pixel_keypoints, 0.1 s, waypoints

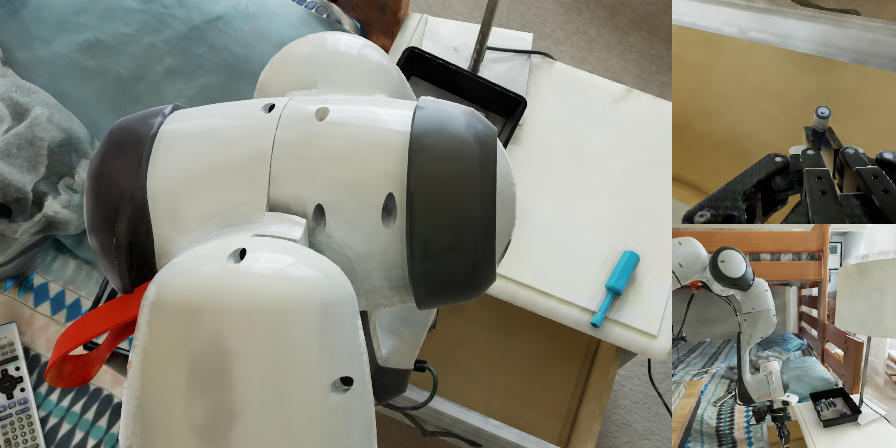R 90 140 1087, 39 42 82, -89 -4 45, 10. Camera 1123, 0 -41 -91

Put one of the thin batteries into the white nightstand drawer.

R536626543575670542560668538
